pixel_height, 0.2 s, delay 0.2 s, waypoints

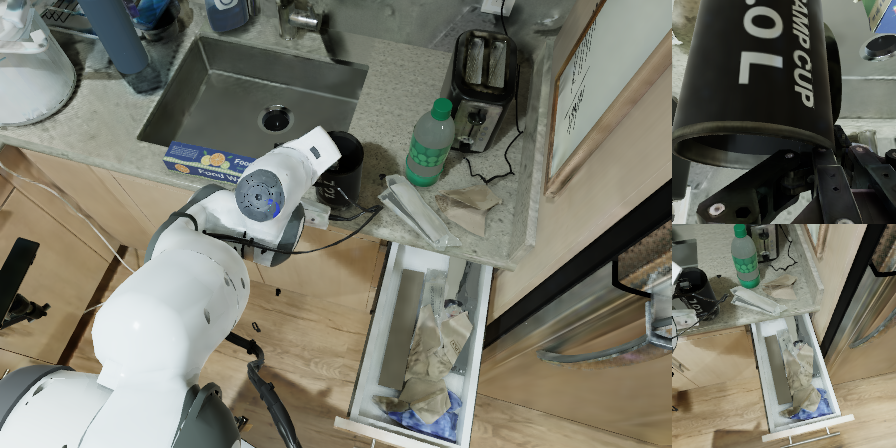R -43 772 552, 18 68 71, -97 1 24, 9. Camera 942, 0 90 44, 100 0 0

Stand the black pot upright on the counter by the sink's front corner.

R315150167500501500537
